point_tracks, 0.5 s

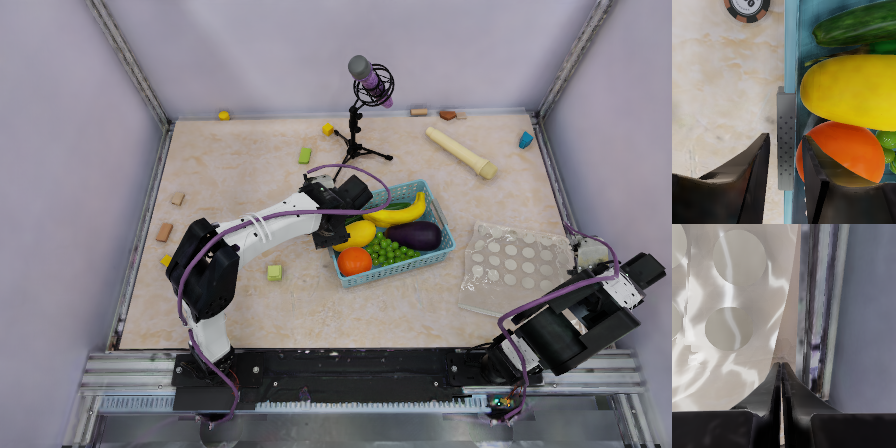R 578 177 953, 26 5 96, 95 -16 -25, 0. L -20 41 981, -10 10 99, 96 -26 12, 25. Camera 964, -3 -48 -87
0: (603.1, 307.4, 0.838)
1: (579.5, 300.4, 0.956)
2: (589.0, 299.4, 0.951)
10: (332.5, 238.1, 0.862)
11: (336.8, 238.7, 0.984)
12: (318.8, 243.6, 0.978)

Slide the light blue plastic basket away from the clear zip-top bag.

0: (603.2, 307.6, 0.838)
1: (580.0, 301.0, 0.956)
2: (589.5, 300.1, 0.951)
10: (332.8, 238.7, 0.868)
11: (334.5, 240.5, 0.988)
12: (321.6, 244.0, 0.984)
